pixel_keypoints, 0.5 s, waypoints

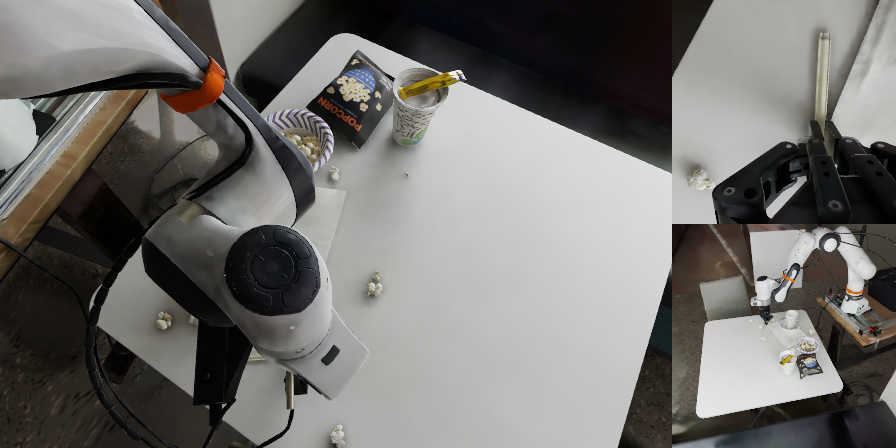R -54 185 621, -2 44 90, -7 -89 44, 9. Camera 653, 1 -46 -89

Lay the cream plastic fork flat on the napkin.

R454651460460692470459671464
